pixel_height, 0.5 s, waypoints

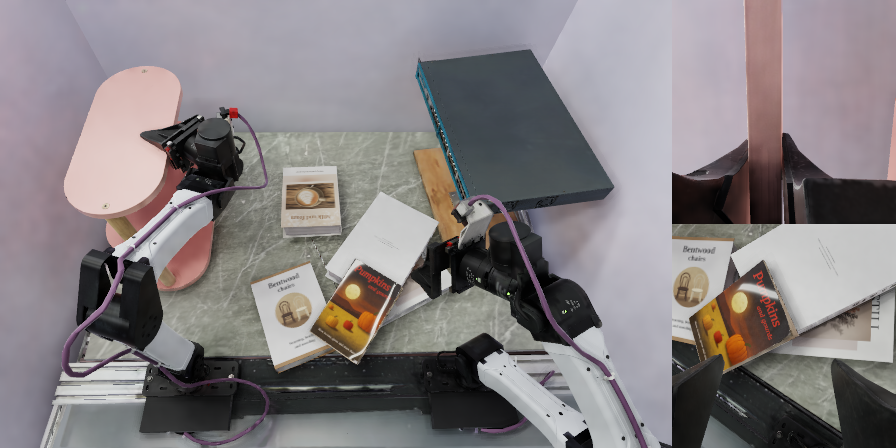R 196 694 333, -52 56 64, 84 22 50, 81. L -360 611 571, -80 3 60, 3 100 -2, 16. Camera 966, 1 85 52, 100 -2 0

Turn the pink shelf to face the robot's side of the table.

R433266272500500500499 L137121398505532501484
